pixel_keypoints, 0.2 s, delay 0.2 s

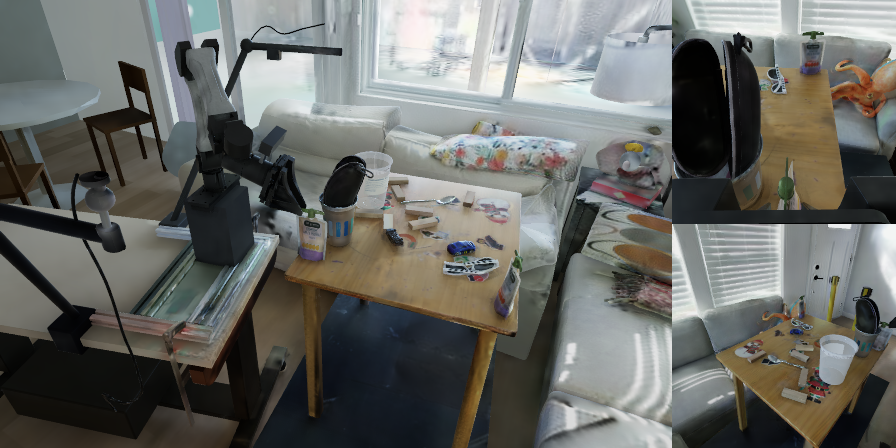R -84 -35 990, 90 44 4, -23 54 -81, 27. Camera 629, 0 -84 -54

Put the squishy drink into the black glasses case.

R417441497465471486463478508
